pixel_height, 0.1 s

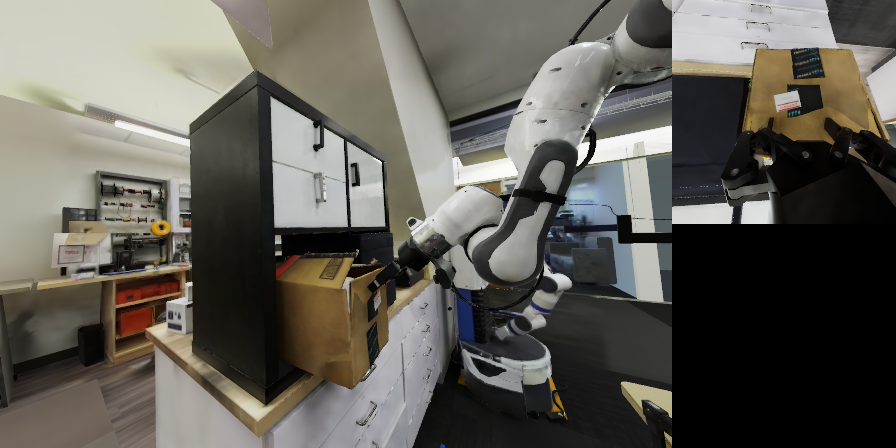R 104 146 588, -64 64 41, -54 0 -84, 88. Camera 370, 0 -5 100, 100 5 0

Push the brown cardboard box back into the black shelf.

R370282230502501501500
